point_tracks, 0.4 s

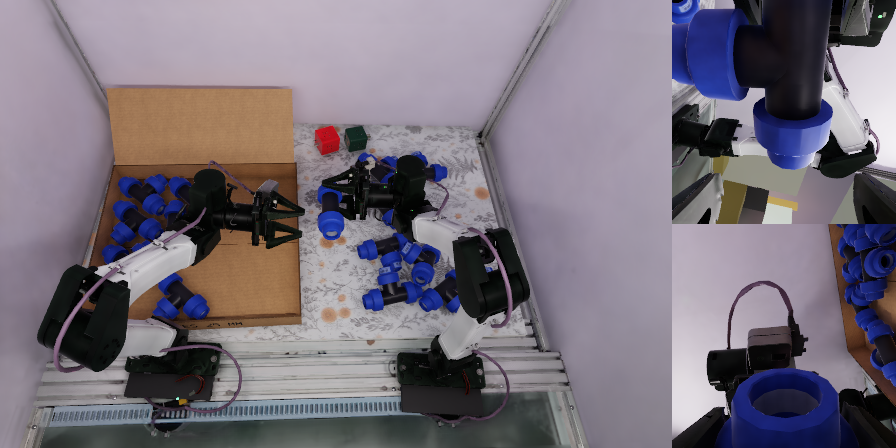R -18 -68 906, -100 -5 2, -2 67 75, 55. L -80 -2 839, 99 10 11, 15 -68 -72, 63. Camera 989, 7 -49 -87
0: (381.6, 195.9, 0.904)
1: (327.8, 181.0, 0.878)
2: (327.8, 205.2, 0.934)
10: (238.4, 216.9, 0.826)
11: (299.0, 208.6, 0.809)
12: (295.7, 236.1, 0.869)

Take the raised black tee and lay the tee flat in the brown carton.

0: (381.1, 196.5, 0.909)
1: (327.5, 184.0, 0.891)
2: (327.7, 203.5, 0.935)
10: (238.4, 216.9, 0.826)
11: (299.0, 208.9, 0.809)
12: (295.7, 235.8, 0.869)
